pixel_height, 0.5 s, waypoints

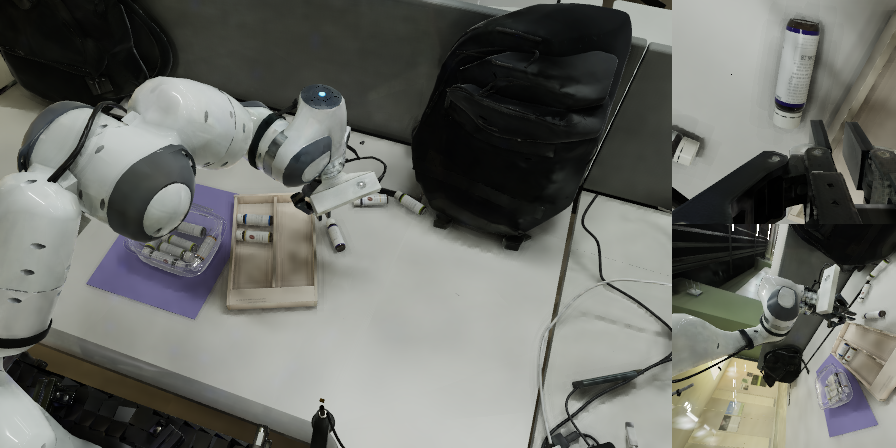R -30 1065 826, -1 100 4, -90 1 -44, 16. Camera 1147, 0 80 60, 100 0 0

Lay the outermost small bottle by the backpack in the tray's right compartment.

R334217079501515502528
